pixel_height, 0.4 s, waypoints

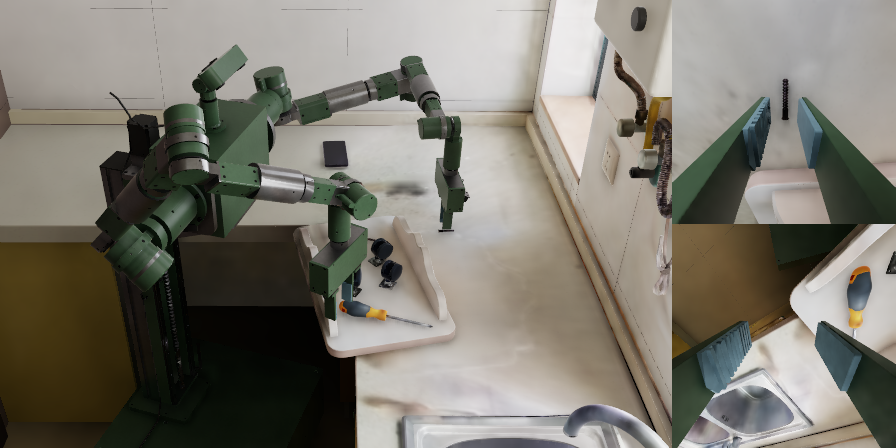R 6 1058 1257, 0 100 0, 50 0 86, 59. L 290 1191 1754, 0 100 1, 9 1 -100, 25. Camera 1226, 0 56 83, 100 0 0

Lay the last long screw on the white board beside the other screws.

R339304168500500500499 L445222033500501500499
